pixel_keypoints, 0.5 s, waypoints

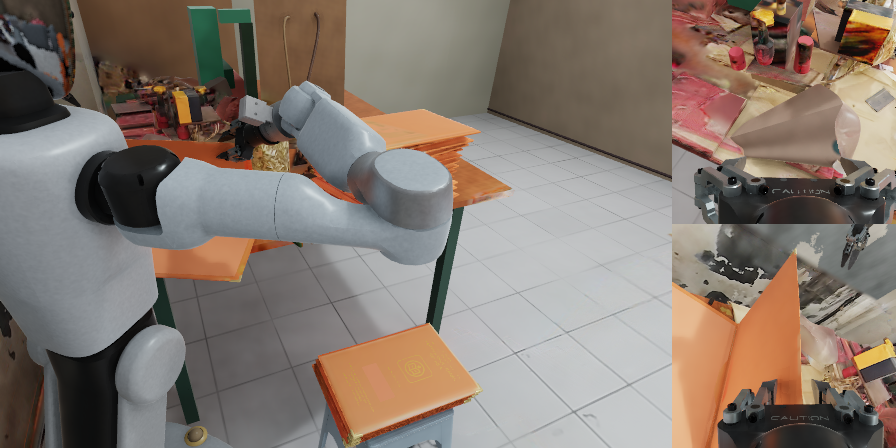R -267 -174 968, -72 10 68, 4 -98 19, 39. L -701 -322 1117, 41 49 77, 72 34 -60, 101. Camera 590, 1 -85 -52

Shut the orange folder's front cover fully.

R418341553391386548394359555
